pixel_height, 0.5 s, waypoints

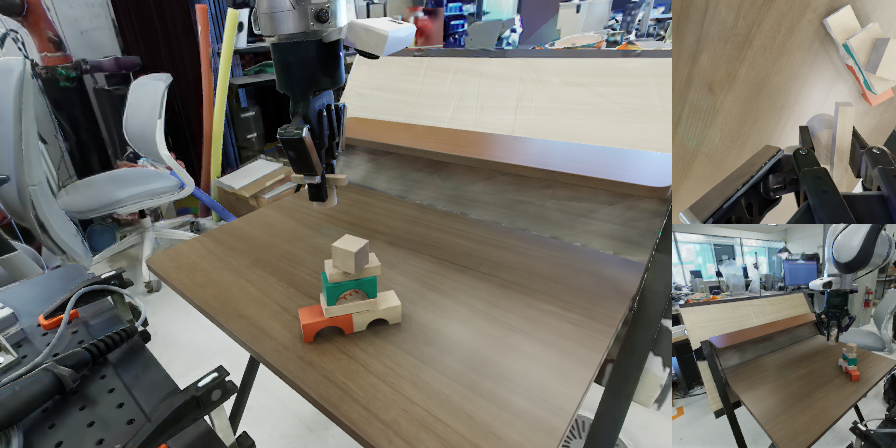R -31 177 454, 1 100 0, -34 1 -94, 29. Camera 334, -4 45 89, 100 9 0

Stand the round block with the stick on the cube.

R337191173500500501472
